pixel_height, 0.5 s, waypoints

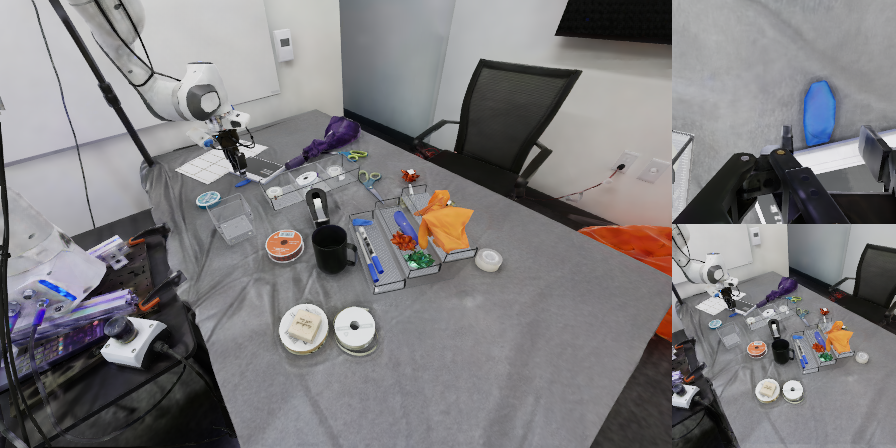R -377 486 831, 1 100 0, -66 1 75, 53. Camera 536, -4 67 74, 100 6 0

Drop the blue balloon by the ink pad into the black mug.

R244182005500500500499
